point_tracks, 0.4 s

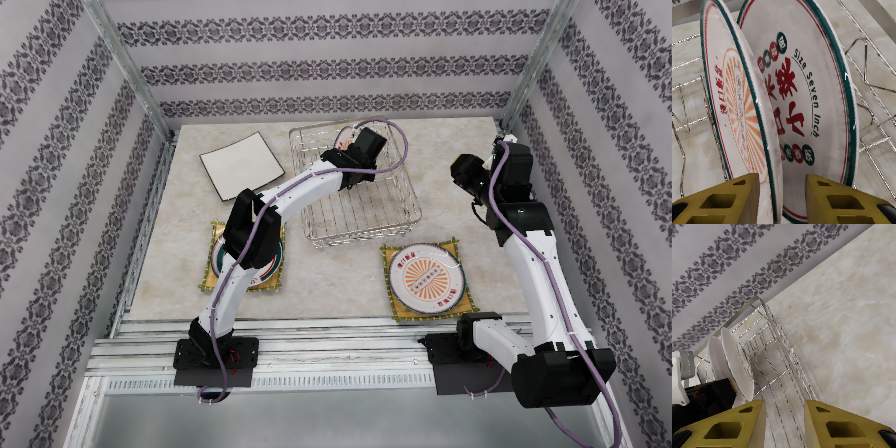R 283 -128 822, -12 -50 86, 82 45 37, 17. L 62 -171 1026, 10 -28 96, 98 21 -5, 21. Camera 939, -2 -51 -86
0: (489.1, 189.0, 0.718)
1: (457.9, 162.3, 0.815)
2: (469.3, 170.6, 0.828)
10: (356.0, 168.0, 0.912)
11: (365.5, 163.7, 1.025)
12: (351.1, 160.8, 1.027)

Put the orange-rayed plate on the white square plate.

0: (489.0, 189.0, 0.719)
1: (457.8, 162.3, 0.815)
2: (469.2, 170.6, 0.829)
10: (356.1, 168.7, 0.913)
11: (361.8, 163.7, 1.027)
12: (354.7, 162.2, 1.028)
